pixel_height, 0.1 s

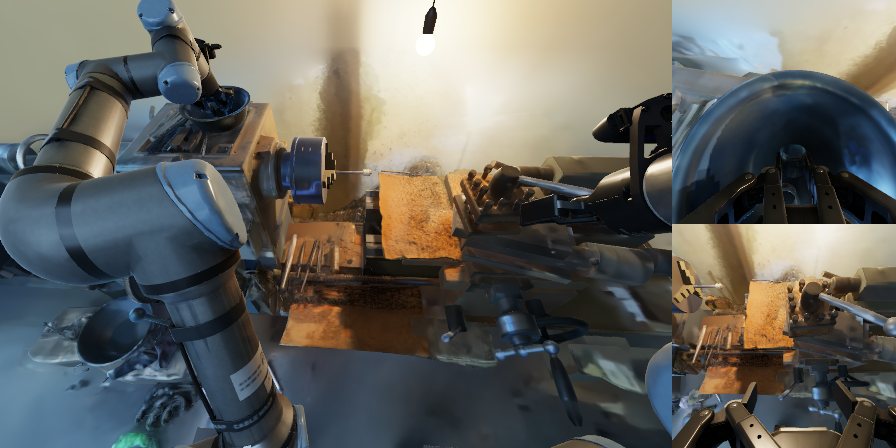R 326 335 261, 3 87 49, 100 0 -6, 88. L -368 431 776, -6 91 41, 99 0 14, 28. Camera 748, -2 79 62, 100 3 0

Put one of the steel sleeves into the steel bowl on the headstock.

L220113316500500500514
